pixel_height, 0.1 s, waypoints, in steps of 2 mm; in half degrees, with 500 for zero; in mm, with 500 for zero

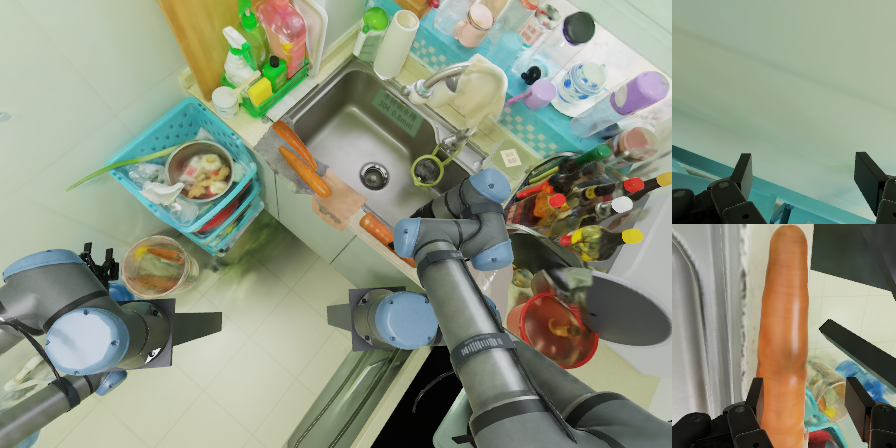R 287 840 189, -35 92 -17, -54 -34 -77, 57. L -601 1124 194, -12 11 99, -36 -93 6, 71. Camera 1748, 14 96 25, 99 -14 0

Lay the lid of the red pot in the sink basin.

R416245466499535506499 L099247313500500500499
